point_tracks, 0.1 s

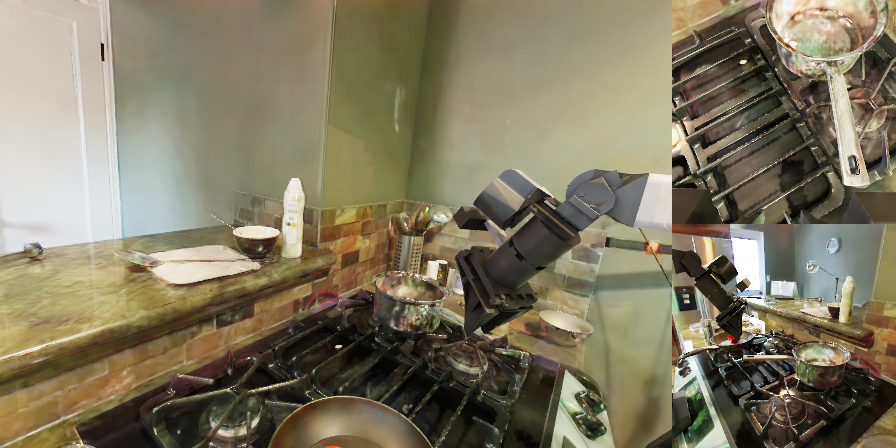R 222 161 505, -31 65 69, 93 6 36, 31. Camera 432, 8 -98 -20
0: (536.3, 288.1, 0.422)
1: (466.3, 328.6, 0.496)
2: (491.3, 326.8, 0.514)

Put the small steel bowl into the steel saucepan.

0: (545.4, 283.9, 0.448)
1: (478.2, 320.7, 0.527)
2: (502.6, 319.1, 0.543)
